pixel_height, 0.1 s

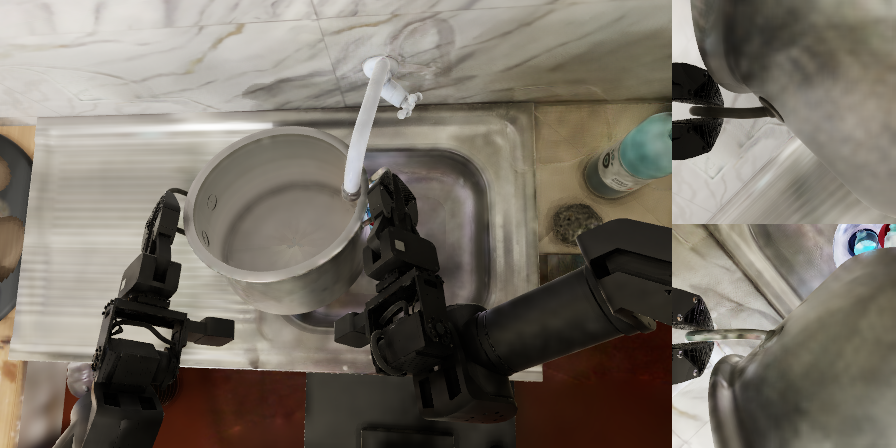R -19 673 162, -10 48 87, -76 -61 24, 9. L -362 672 141, -8 40 91, -73 60 -33, 9. Camera 1008, -14 98 14, 99 14 0

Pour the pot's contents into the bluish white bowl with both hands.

R372177336508491500491 L152214337508491500491
